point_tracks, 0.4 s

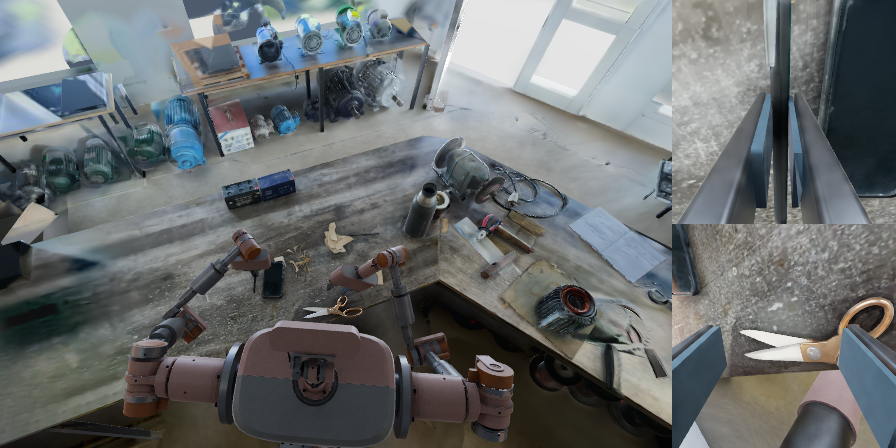R 3 239 1360, -51 44 74, 86 30 41, 56. L -319 195 1462, -1 53 85, 100 -3 3, 7. Camera 1388, 1 -54 -84
0: (354.4, 278.0, 1.271)
1: (327.8, 286.5, 1.345)
2: (345.5, 291.1, 1.376)
10: (249.7, 259.5, 1.361)
11: (258.8, 273.1, 1.463)
12: (251.9, 273.3, 1.462)

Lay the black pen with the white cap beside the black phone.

0: (354.4, 278.0, 1.271)
1: (327.8, 286.4, 1.345)
2: (345.5, 291.1, 1.376)
10: (250.8, 262.1, 1.380)
11: (258.7, 275.5, 1.481)
12: (253.7, 275.7, 1.480)
